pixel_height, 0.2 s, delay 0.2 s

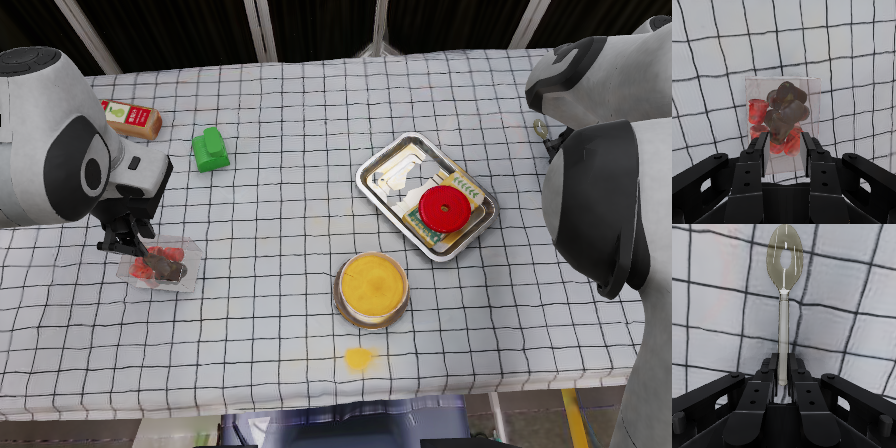R 452 759 448, 1 100 -1, 98 -1 20, 7. L -313 649 238, -2 98 -21, -9 -21 -97, 28. Camera 779, 0 93 38, 100 0 0

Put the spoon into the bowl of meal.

R564154068498495500493 L142239130500500500501
